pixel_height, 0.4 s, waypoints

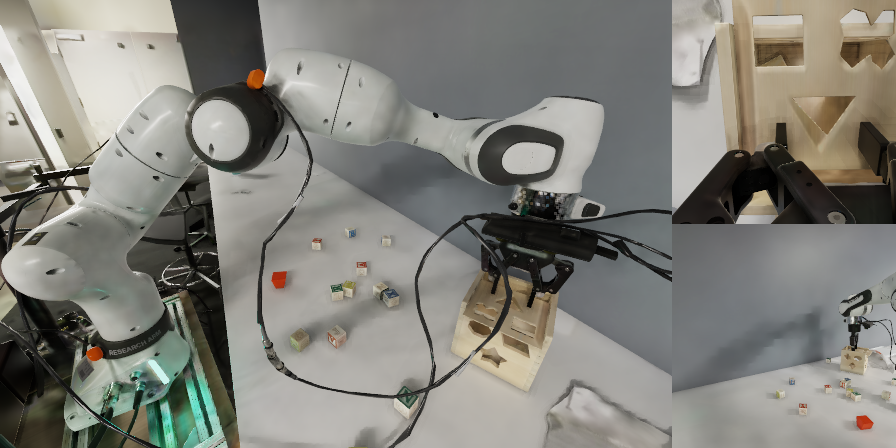R 330 372 412, -4 100 -6, -77 1 64, 56. Camera 513, -2 45 89, 100 4 0

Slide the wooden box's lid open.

R503320125500499502501
